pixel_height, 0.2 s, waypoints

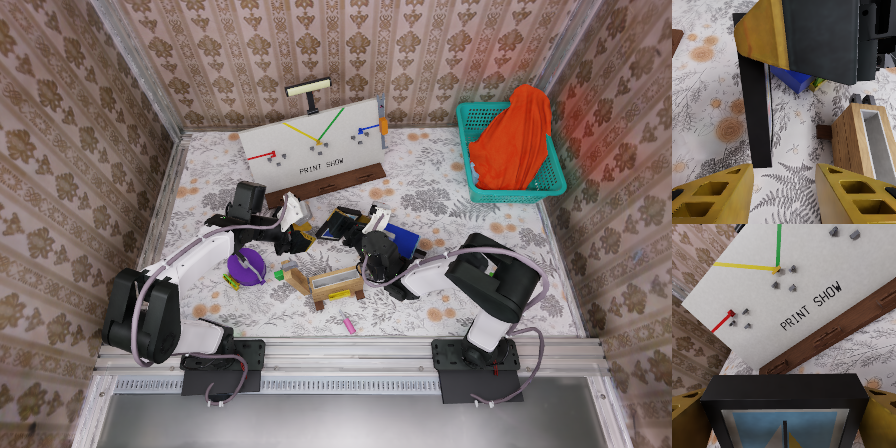R 10 807 482, -41 18 89, 73 65 21, 76. L -87 807 430, 80 57 19, 31 -13 -94, 34. Camera 949, -2 87 49, 100 3 0

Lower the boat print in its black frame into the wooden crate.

R351224125494505507490 L312233138500497499501
